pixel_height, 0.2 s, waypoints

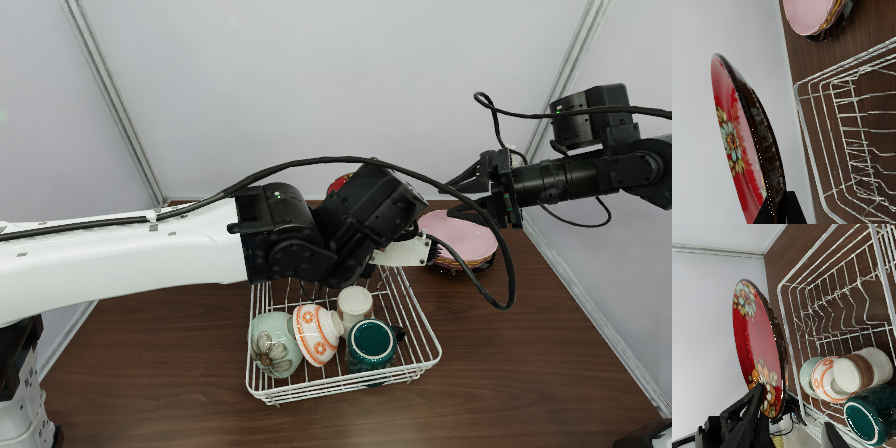R 181 273 392, -82 47 34, 45 88 -13, 41. L 45 304 367, 24 47 85, -18 88 -44, 6. Camera 582, 0 63 77, 100 0 0

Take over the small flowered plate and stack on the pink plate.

R450201309499498501502 L363223281502498500494
